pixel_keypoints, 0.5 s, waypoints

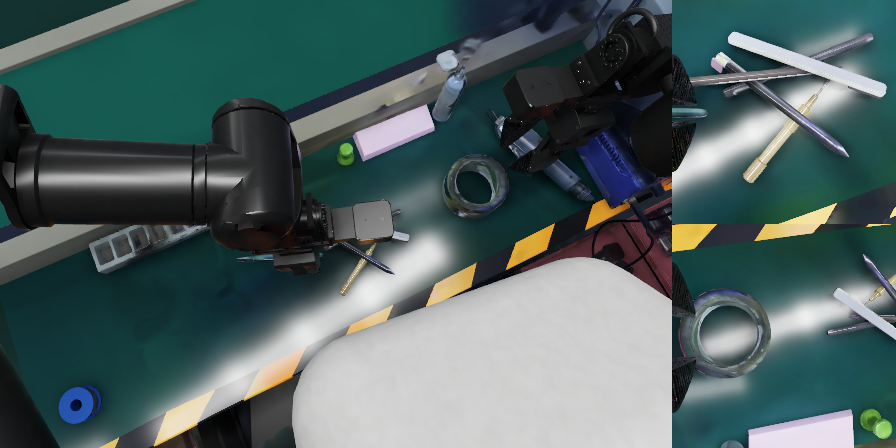R 261 -104 737, -24 30 93, -29 -93 22, 29. L -36 49 791, 13 21 97, 9 97 -22, 9. Camera 846, 0 -23 -97

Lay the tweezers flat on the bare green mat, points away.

R726337500678417501669377499 L419581496440613493446597489
